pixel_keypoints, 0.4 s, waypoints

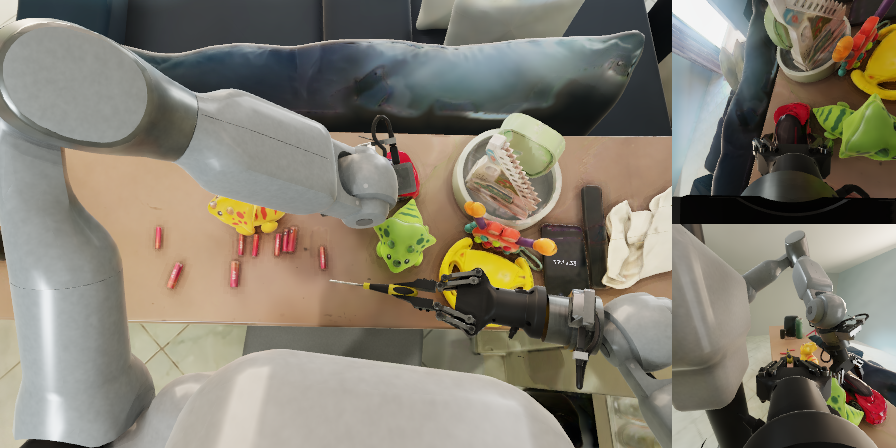R 90 95 683, -95 -12 28, 19 -94 28, 15. L 74 -83 899, 18 -15 97, 22 97 11, 88. Camera 892, 0 -28 -96

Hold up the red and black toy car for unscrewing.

R650620500562609503564590497 L531429465543448467535394471
